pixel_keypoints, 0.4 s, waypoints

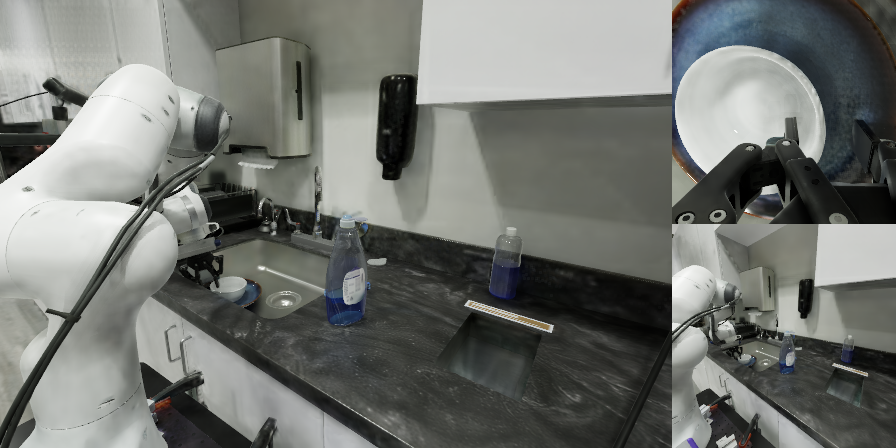R -417 206 1097, 20 93 31, -96 25 -15, 45. Camera 558, 1 -96 -27

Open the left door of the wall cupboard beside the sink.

R359509455380556458363564460
